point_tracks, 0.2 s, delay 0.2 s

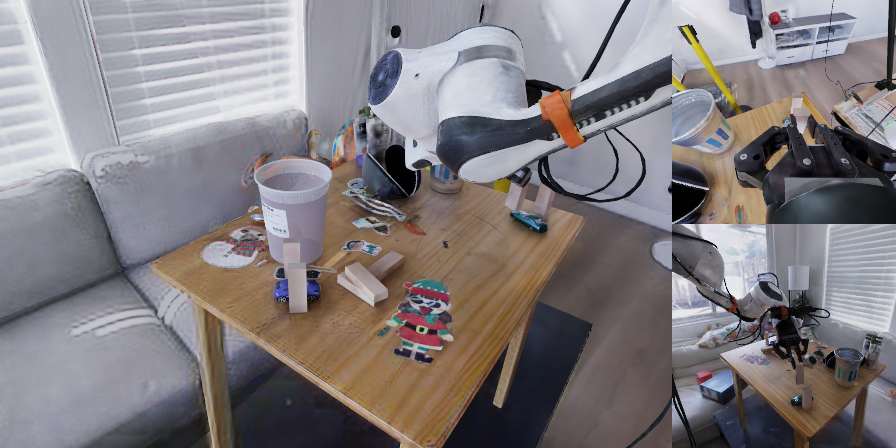R 304 -80 764, 72 28 63, 46 49 -74, 24. Camera 434, 1 -85 -52
0: (479.5, 148.9, 0.688)
1: (507.0, 171.0, 0.781)
2: (526.5, 181.8, 0.748)

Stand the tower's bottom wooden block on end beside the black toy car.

0: (483.1, 156.0, 0.688)
1: (514.6, 180.0, 0.772)
2: (524.2, 184.7, 0.757)
